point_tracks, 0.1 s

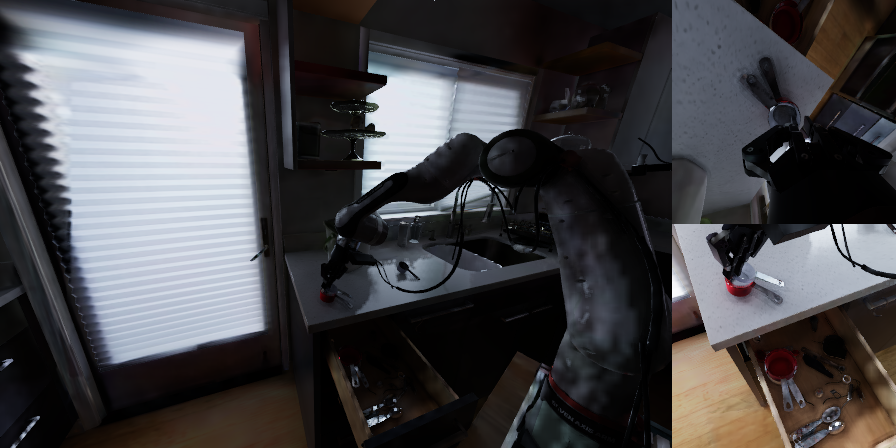R -36 231 833, -42 90 14, -62 -17 -76, 20. Camera 525, 1 -96 -27
0: (339.9, 257.5, 0.816)
1: (329.9, 285.0, 0.848)
2: (323.0, 285.5, 0.818)

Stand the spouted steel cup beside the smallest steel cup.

0: (340.6, 257.8, 0.815)
1: (330.7, 285.4, 0.848)
2: (323.7, 285.9, 0.817)
